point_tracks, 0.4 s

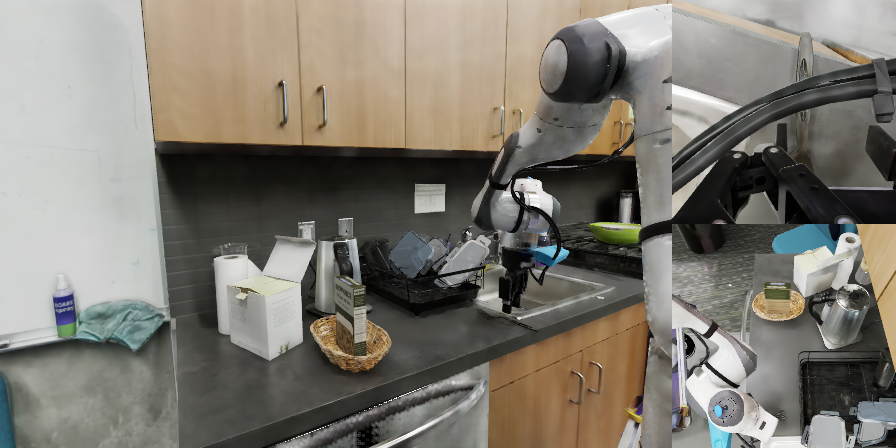R 481 229 888, -2 99 13, -74 7 -67, 62. Camera 523, -3 -99 -12
0: (515.6, 264.8, 0.872)
1: (517.1, 304.0, 0.915)
2: (505.7, 311.4, 0.861)

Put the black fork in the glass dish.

0: (515.1, 267.1, 0.886)
1: (517.3, 305.0, 0.930)
2: (506.2, 313.2, 0.875)
